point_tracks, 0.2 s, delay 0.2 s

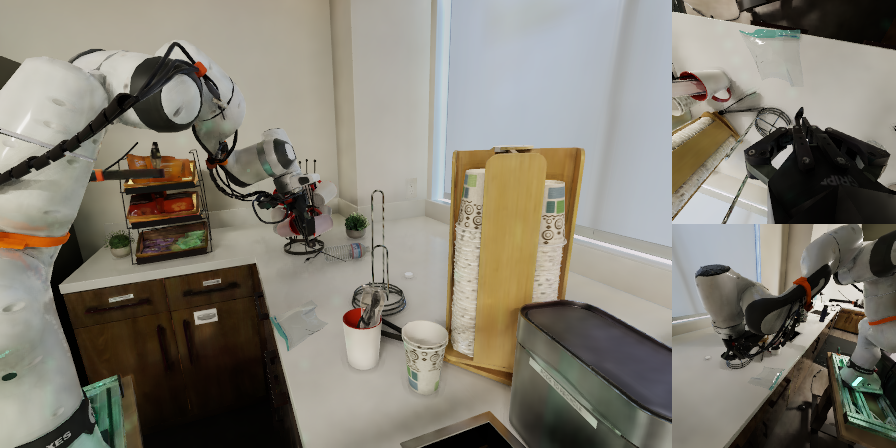R -76 59 998, 32 94 14, -43 1 90, 10. Camera 511, -5 -96 -26
0: (298.0, 206.1, 0.981)
1: (312.9, 243.6, 0.985)
2: (309.4, 243.1, 1.012)

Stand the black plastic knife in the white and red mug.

0: (304.4, 197.5, 0.902)
1: (313.3, 240.3, 0.900)
2: (309.1, 240.5, 0.915)
